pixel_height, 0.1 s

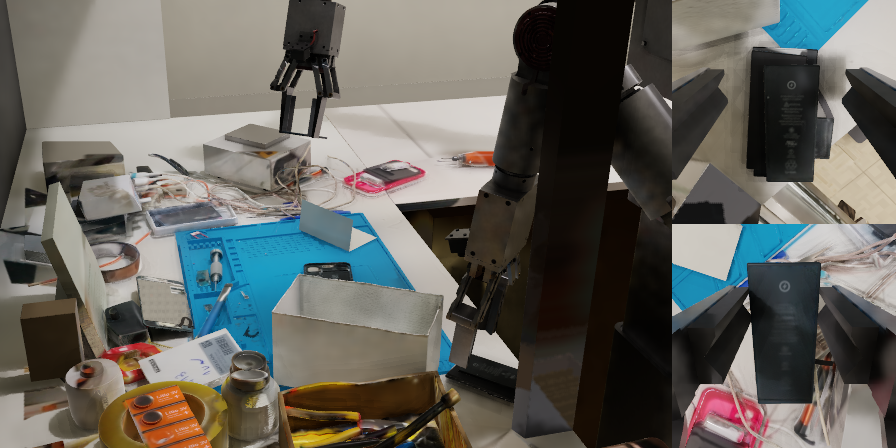R -58 429 1300, -15 94 -30, -91 -1 42, 38. L 153 516 807, -12 99 7, 51 0 86, 64. Camera 561, 0 42 91, 100 0 0

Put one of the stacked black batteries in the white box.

R300128132500500500494 L473347038500500501501
